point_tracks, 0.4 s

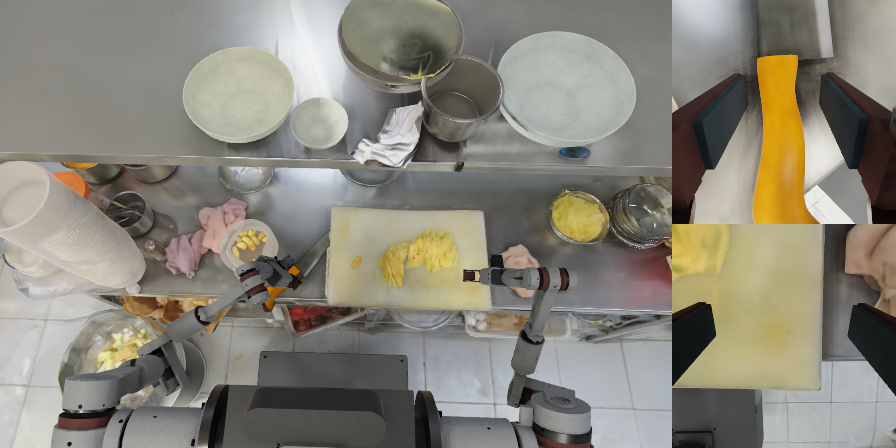R 400 143 1228, 2 10 99, 100 5 -2, 78. L -130 145 1315, 22 14 96, 71 66 -26, 46. Camera 1304, -1 -36 -93
0: (498.0, 277.2, 1.109)
1: (464.9, 275.6, 1.229)
2: (501.2, 277.6, 1.227)
10: (276.8, 272.3, 1.200)
11: (299.0, 281.6, 1.307)
12: (283.6, 266.1, 1.324)

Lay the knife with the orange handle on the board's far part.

0: (498.1, 277.1, 1.109)
1: (465.0, 275.5, 1.229)
2: (501.2, 277.5, 1.227)
10: (277.7, 273.4, 1.207)
11: (294.4, 277.2, 1.320)
12: (289.8, 272.5, 1.325)
